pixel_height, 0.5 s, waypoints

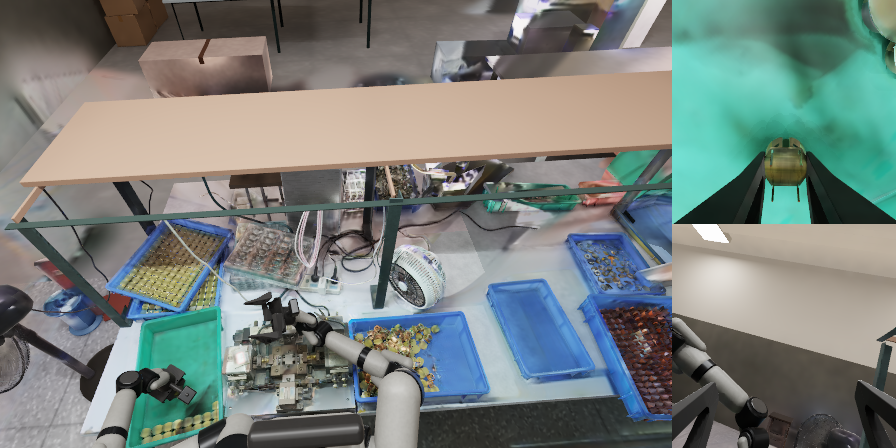R -263 899 455, -73 -57 -37, -23 -30 92, 89. L -572 1248 372, 1 100 0, -44 0 -90, 25. Camera 1288, -2 74 67, 100 3 0

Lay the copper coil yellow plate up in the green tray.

R250319389500500500501 L179393025499501499490
